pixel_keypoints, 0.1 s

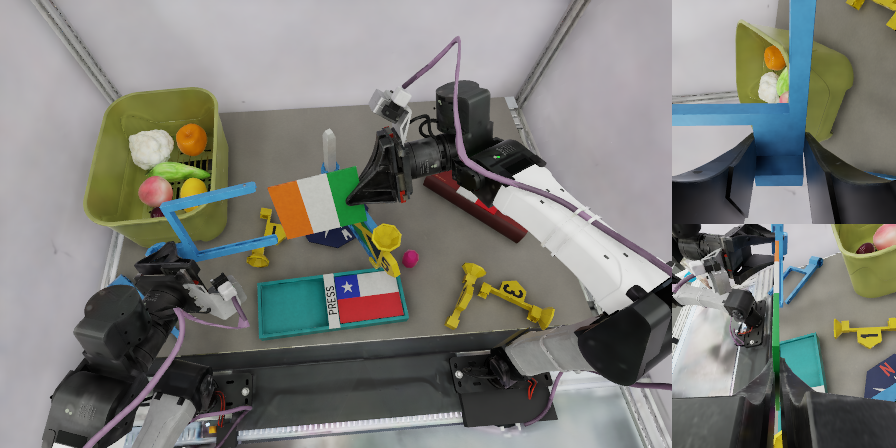R 26 -46 568, -97 23 5, -10 -59 80, 4. L -269 55 605, 16 -64 75, 21 77 60, 40. Camera 816, -1 -45 -89

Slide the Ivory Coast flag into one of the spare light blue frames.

R583428489509458495508448488 L303635500347554481341542520
